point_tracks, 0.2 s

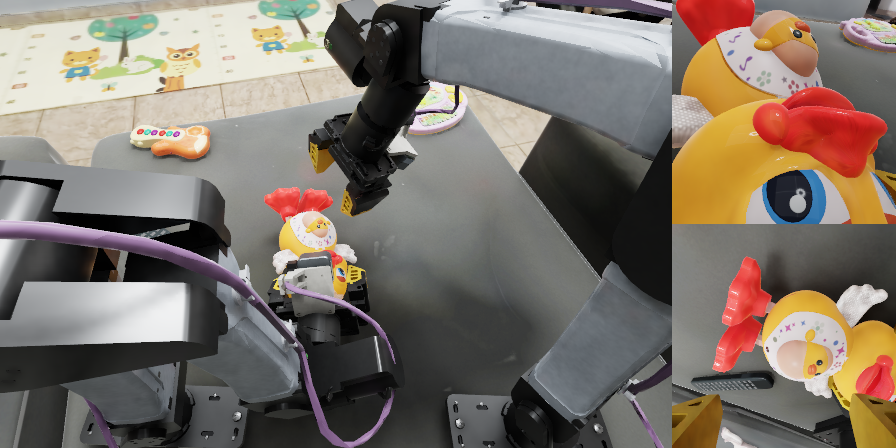R 0 -54 520, -38 52 76, 52 80 -29, 62. L -23 79 557, 0 -63 78, 99 -11 -10, 82. Camera 551, 2 -58 -81
0: (374.9, 123.7, 0.428)
1: (321.0, 163.8, 0.532)
2: (351.2, 209.0, 0.508)
10: (317.7, 346.4, 0.464)
11: (354.4, 272.5, 0.553)
12: (288.1, 279.2, 0.562)

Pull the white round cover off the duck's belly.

0: (369.3, 143.2, 0.440)
1: (318.1, 185.8, 0.541)
2: (347.9, 228.1, 0.511)
10: (318.0, 348.7, 0.470)
11: (339.8, 275.9, 0.560)
12: (300.0, 279.5, 0.564)
